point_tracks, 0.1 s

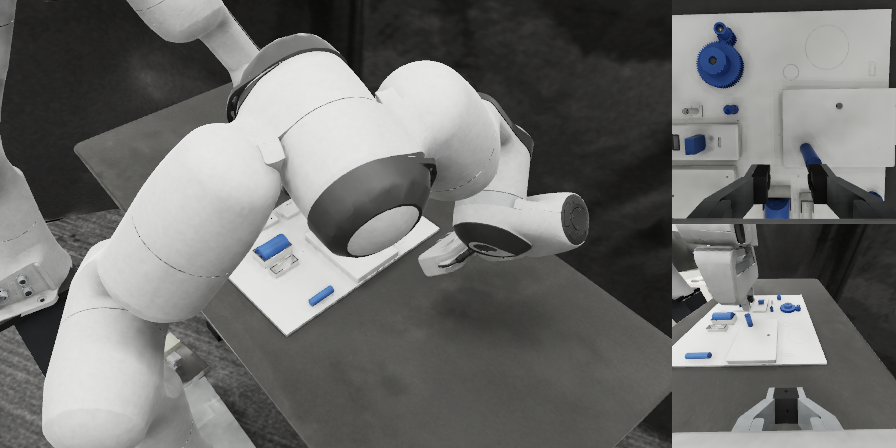R 192 29 1126, -47 12 88, 75 -47 47, 0. L -35 -34 1223, -3 72 69, 66 53 -53, 30. Camera 922, 0 -71 -71
0: (494.5, 233.1, 1.021)
1: (443.4, 243.6, 1.121)
2: (451.2, 238.1, 1.131)
10: (318.1, 155.0, 1.140)
11: (326.3, 213.0, 1.210)
12: (308.8, 199.2, 1.236)

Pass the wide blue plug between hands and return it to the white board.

0: (494.5, 233.0, 1.021)
1: (443.4, 243.5, 1.121)
2: (451.2, 238.0, 1.131)
10: (307.7, 137.0, 1.179)
11: (310.8, 197.5, 1.239)
12: (293.8, 184.0, 1.267)
